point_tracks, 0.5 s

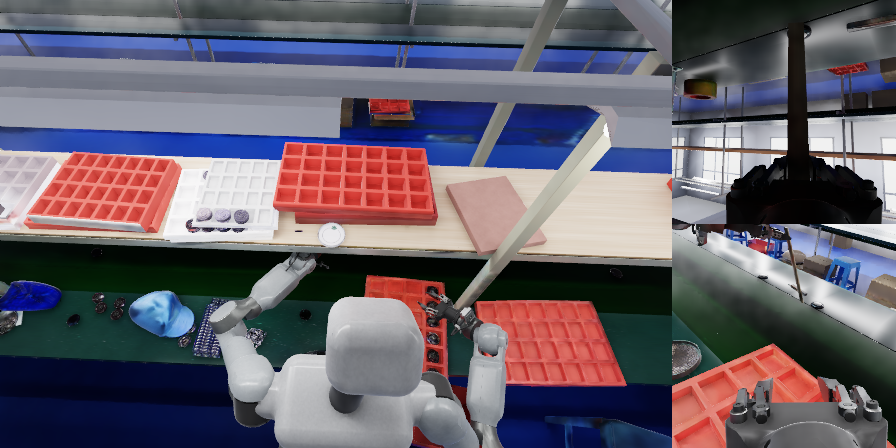R 345 293 1360, -52 -25 82, 73 -63 28, 53. L 10 -25 1515, 50 -57 65, -86 -42 29, 25. Camera 1470, 1 -57 -82
0: (447.2, 311.9, 1.262)
1: (417.2, 304.5, 1.350)
2: (429.3, 291.8, 1.370)
10: (324.0, 234.4, 1.436)
11: (333.9, 216.3, 1.521)
12: (342.6, 220.5, 1.508)

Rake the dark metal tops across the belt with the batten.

0: (447.3, 311.9, 1.262)
1: (417.3, 304.6, 1.350)
2: (429.4, 291.8, 1.370)
10: (332.4, 221.6, 1.484)
11: (343.6, 205.6, 1.565)
12: (347.5, 207.3, 1.560)
